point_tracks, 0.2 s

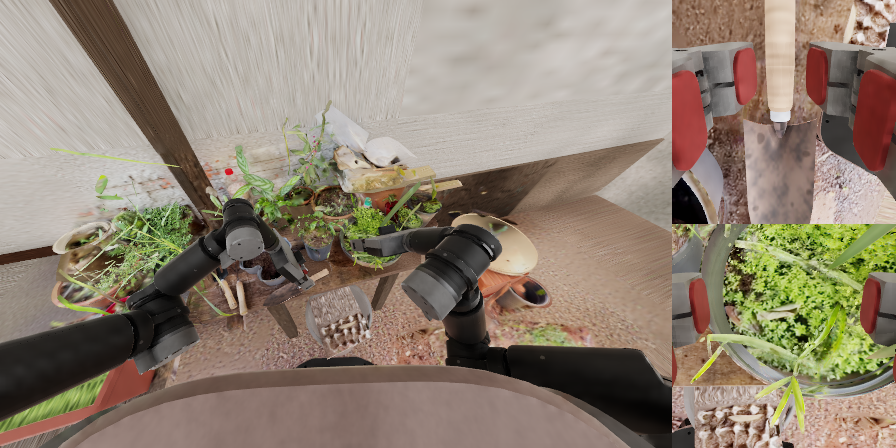R 124 59 667, -15 8 98, 97 -17 17, 106. L -110 214 724, 23 58 78, 48 63 -61, 40. Base. Camera 702, 0 -68 -73
0: (384.8, 241.0, 0.548)
1: (353.9, 243.9, 0.656)
2: (387.3, 237.5, 0.677)
10: (294.9, 267.1, 0.630)
11: (310.6, 286.0, 0.706)
12: (304.5, 273.2, 0.743)
base: (0.000, 0.000, 0.000)

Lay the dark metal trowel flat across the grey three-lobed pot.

0: (384.7, 241.0, 0.549)
1: (353.9, 243.9, 0.656)
2: (387.3, 237.5, 0.677)
10: (295.8, 268.7, 0.638)
11: (311.1, 287.1, 0.714)
12: (305.2, 274.6, 0.751)
base: (0.000, 0.000, -0.001)
